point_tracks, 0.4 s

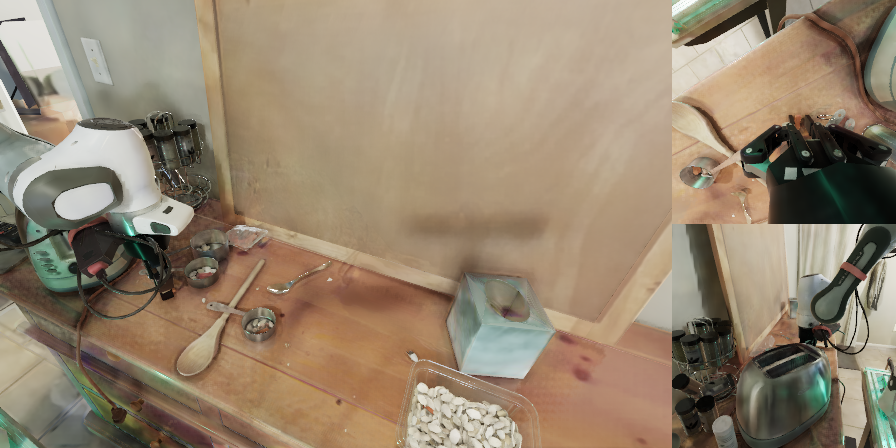R -352 134 675, -6 82 57, -64 -47 61, 25. Camera 528, 6 -82 -57
0: (148.7, 243.2, 0.607)
1: (167.4, 295.9, 0.662)
2: (160.5, 283.0, 0.689)

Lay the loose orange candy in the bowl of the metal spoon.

0: (151.5, 243.9, 0.609)
1: (170.1, 296.6, 0.663)
2: (162.9, 283.8, 0.690)
